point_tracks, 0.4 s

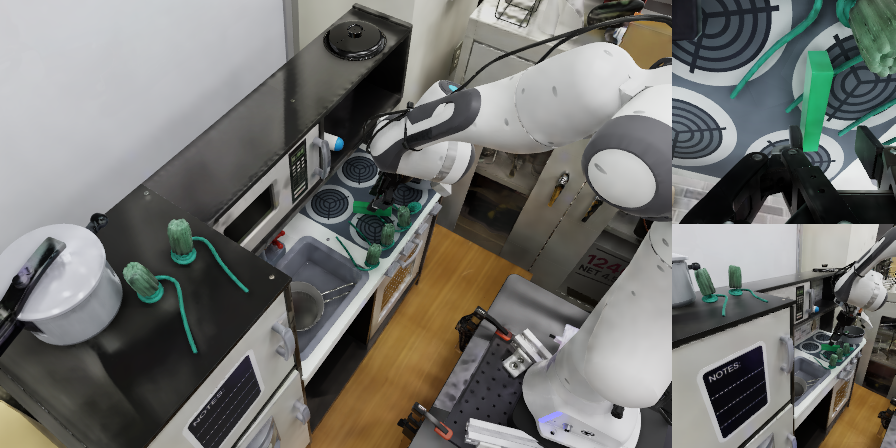R 86 -55 1158, -36 51 78, -16 79 -60, 44. Camera 964, 0 -59 -81
0: (397.8, 168.2, 1.065)
1: (375.3, 189.3, 1.177)
2: (371.9, 210.6, 1.139)

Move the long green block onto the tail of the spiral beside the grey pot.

0: (395.6, 174.5, 1.085)
1: (374.4, 193.9, 1.198)
2: (370.9, 215.3, 1.161)
